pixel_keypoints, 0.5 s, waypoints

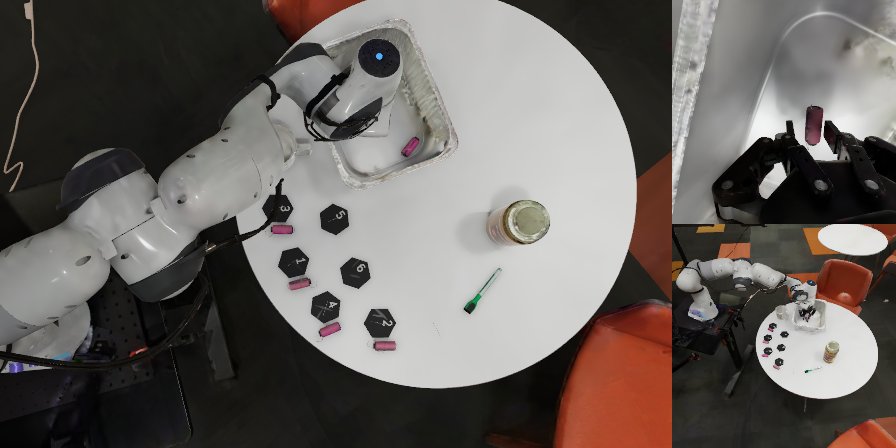R 66 -232 1203, -2 10 100, 73 -68 8, 41. Camera 1207, 0 -9 -100

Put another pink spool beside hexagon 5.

R536317511523355510540331509
